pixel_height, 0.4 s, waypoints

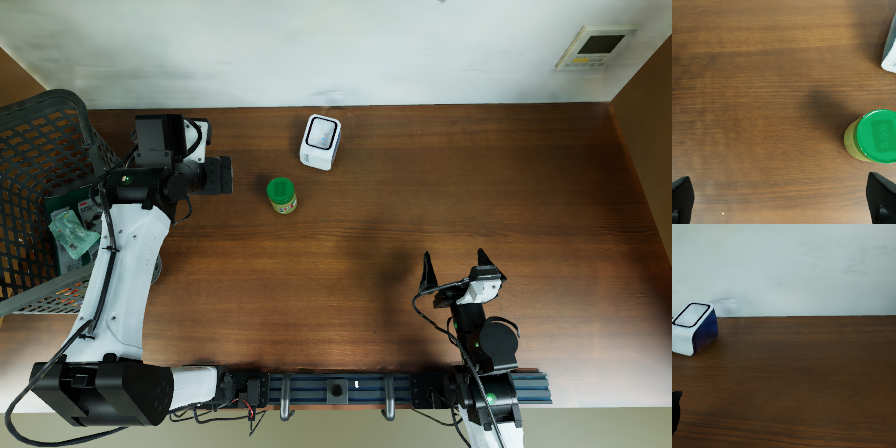R 220 673 196, -10 7 99, 99 6 9, 100. L -266 613 358, -3 81 59, 100 5 -1, 87. Camera 860, -2 93 37, 100 2 0

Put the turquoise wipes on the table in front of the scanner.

R455257186500500500500 L109157334518455500501
